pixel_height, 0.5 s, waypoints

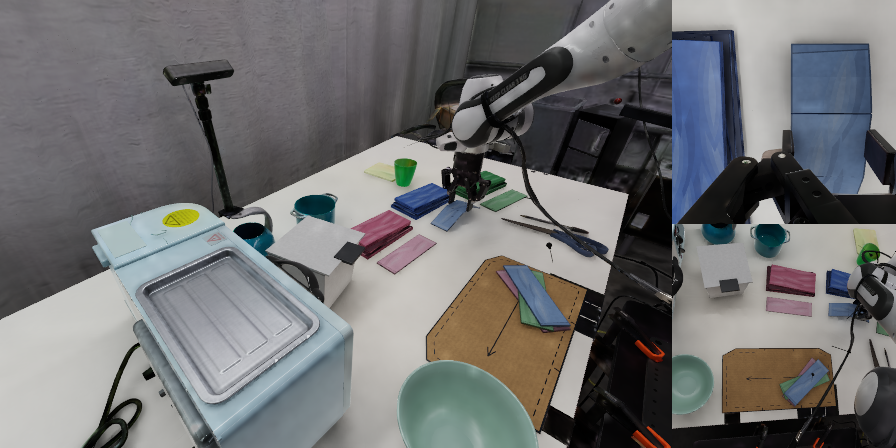R 361 480 835, 5 100 0, 63 -3 -78, 55. Camera 523, 0 55 84, 100 0 0

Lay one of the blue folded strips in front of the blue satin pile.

R454212013500499506461
